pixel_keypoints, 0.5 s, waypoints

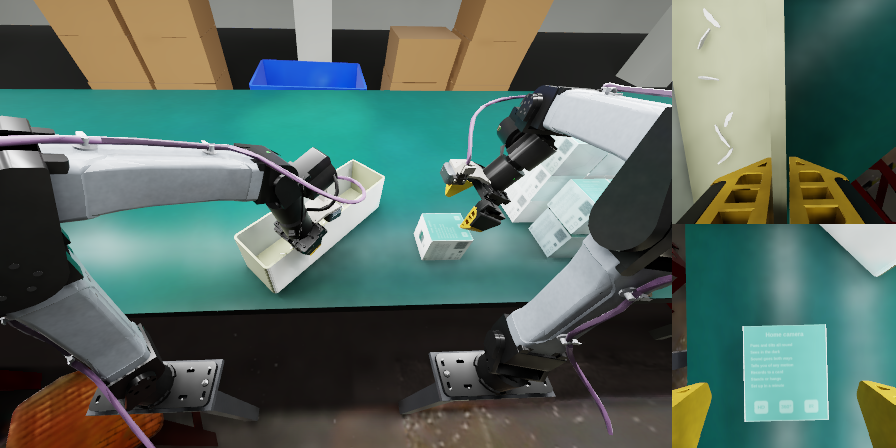R 271 -36 559, -48 58 66, -2 -76 65, 92. L -62 47 566, 14 50 86, 73 53 -43, 5. Camera 546, 2 -65 -76

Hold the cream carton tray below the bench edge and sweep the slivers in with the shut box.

R670418500631507496613450504 L458490500483543487464520513
